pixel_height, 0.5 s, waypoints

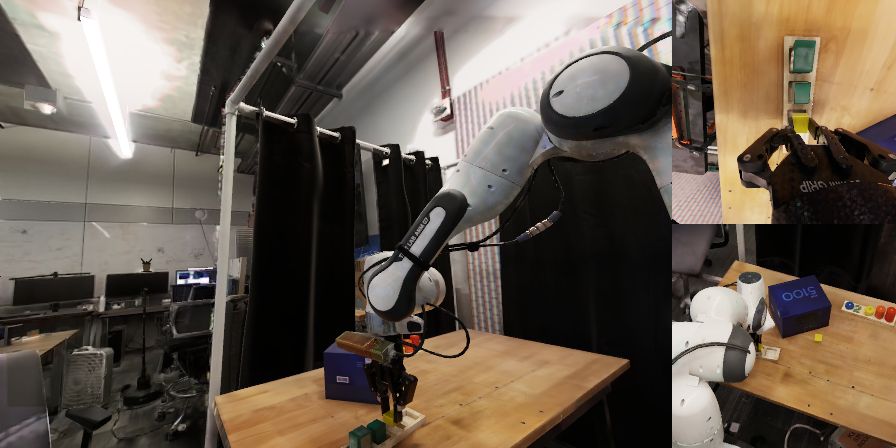R 103 326 641, -1 100 0, -63 0 78, 27. Camera 366, 1 -14 99, 100 5 0

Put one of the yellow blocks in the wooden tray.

R392417034500500500473
